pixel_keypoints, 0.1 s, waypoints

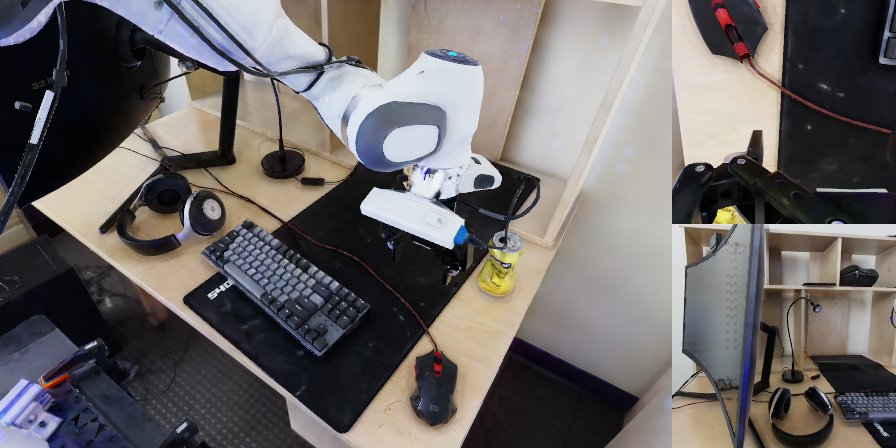R 140 79 701, 1 81 58, -79 -35 50, 88. Camera 638, -2 -75 -66

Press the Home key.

R566494494584614465529573476
